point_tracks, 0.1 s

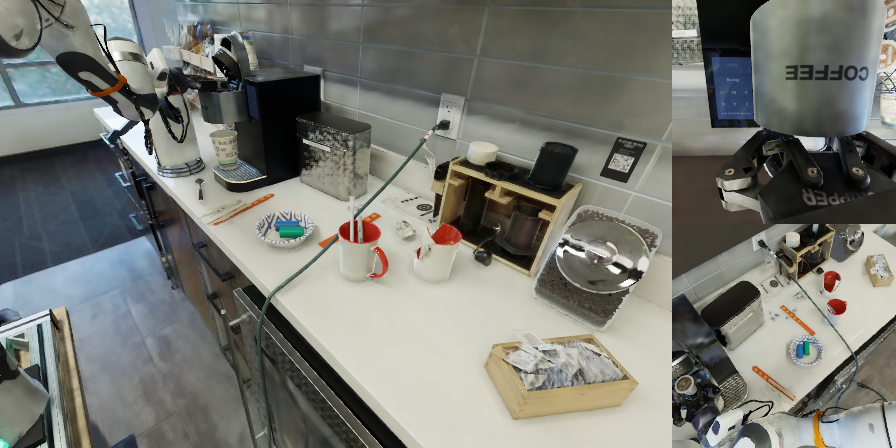R -353 -429 1038, 74 -22 63, -66 -41 63, 44. Camera 515, 1 -84 -54
0: (180.3, 82.3, 0.962)
1: (225.5, 85.5, 1.018)
2: (216.1, 82.3, 1.058)

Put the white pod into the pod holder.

0: (180.3, 82.3, 0.962)
1: (226.7, 85.9, 1.013)
2: (214.9, 82.0, 1.063)
